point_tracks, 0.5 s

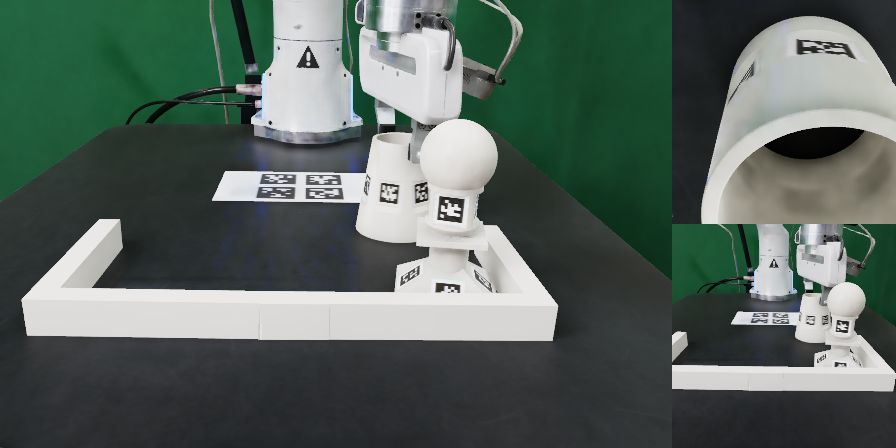R 68 -88 677, -3 94 35, 25 34 -91, 79. Camera 249, 3 -94 -35
0: (409.8, 18.9, 0.635)
1: (386.5, 129.3, 0.721)
2: (418.7, 150.7, 0.632)

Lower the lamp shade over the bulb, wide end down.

0: (410.4, 24.0, 0.636)
1: (387.4, 133.9, 0.721)
2: (418.6, 155.1, 0.635)
